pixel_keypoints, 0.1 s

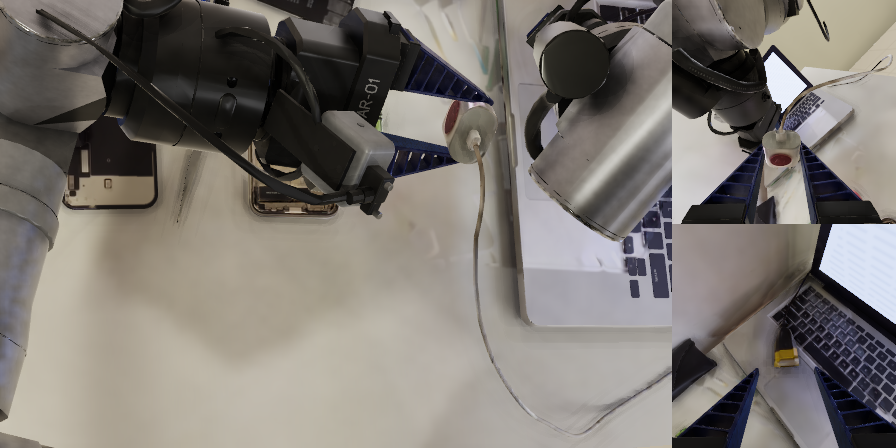R 215 -127 766, 20 -30 93, 75 66 5, 68. L 90 -66 632, 92 15 36, -32 83 47, 42. Camera 708, 26 -23 -94

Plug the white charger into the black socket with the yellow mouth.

R769308501719215500800326501 L468304500625376485636338516
